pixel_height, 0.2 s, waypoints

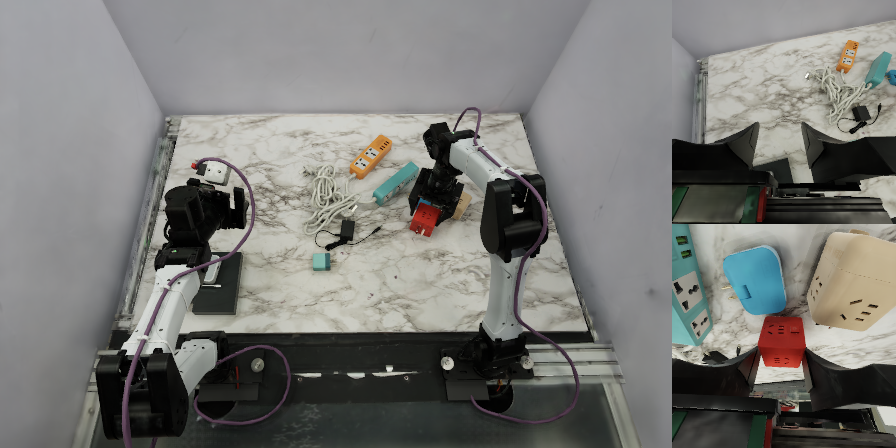R 243 909 544, -1 100 1, 90 1 -43, 65. L -241 777 504, 21 35 91, 97 0 -23, 68. Camera 960, 0 87 49, 100 0 0

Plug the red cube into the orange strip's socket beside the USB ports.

R428211062503500500499 L231200183500500500501
